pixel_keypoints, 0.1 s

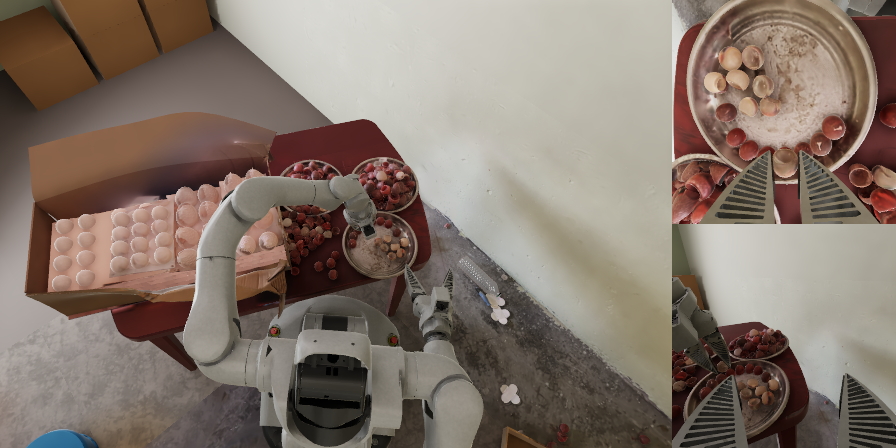R 276 138 1228, 8 -63 77, 100 9 -2, 119. L 102 5 1447, 16 27 95, -91 41 4, 29. Camera 1328, 2 -50 -87

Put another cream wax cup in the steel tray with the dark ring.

L536495517533512515543506516
